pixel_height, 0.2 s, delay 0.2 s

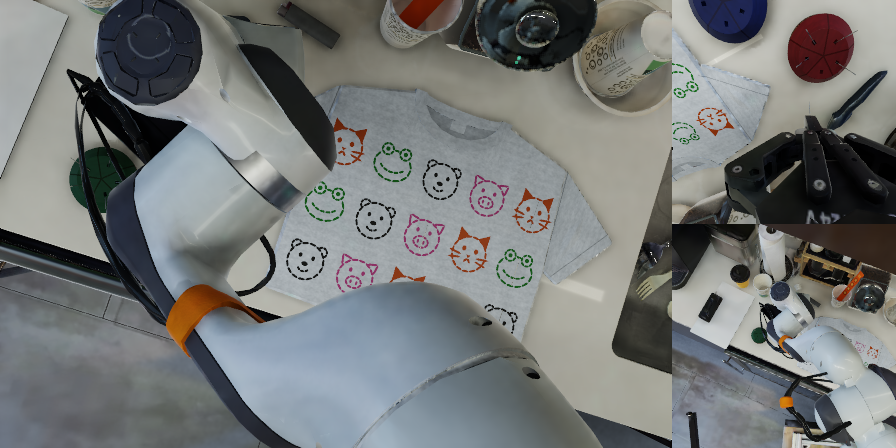R 1 753 169, 16 97 17, -70 -1 71, 2. Camera 1010, 15 99 1, 99 -15 0

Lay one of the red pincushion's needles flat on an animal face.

R299127262488486509498
